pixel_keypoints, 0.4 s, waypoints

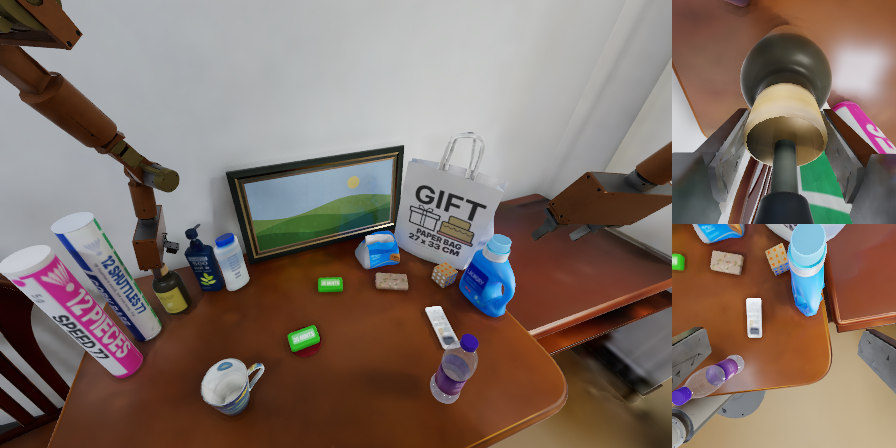R 448 21 553, -16 56 81, 98 2 18, 84. L -472 118 730, -18 83 53, 39 55 -74, 35. Base. Camera 716, 0 -79 -61

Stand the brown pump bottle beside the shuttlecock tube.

R779458500700515501741516499 L317516507324578512326561501 B500500500
